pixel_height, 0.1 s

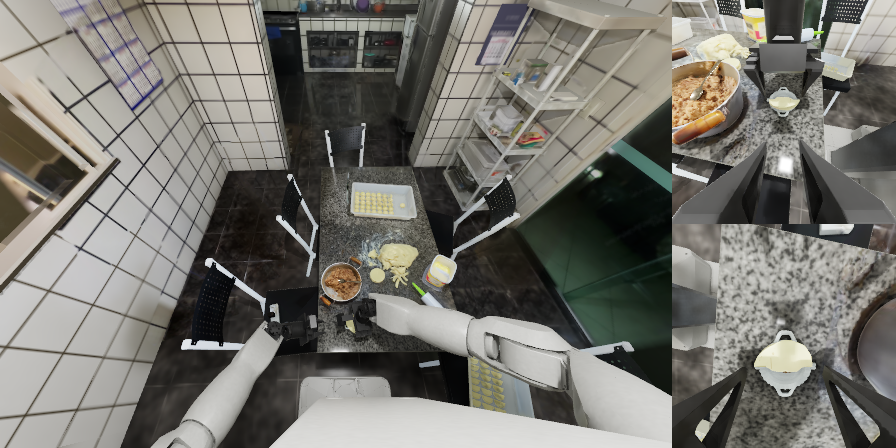R 89 1003 210, -23 97 -5, -20 0 98, 89. L -51 954 181, 84 52 18, 21 0 -98, 40. Base. Camera 1050, 0 80 59, 100 -1 0

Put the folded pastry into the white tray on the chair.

R355322046500500500501 L322327096500500500501 B500500500
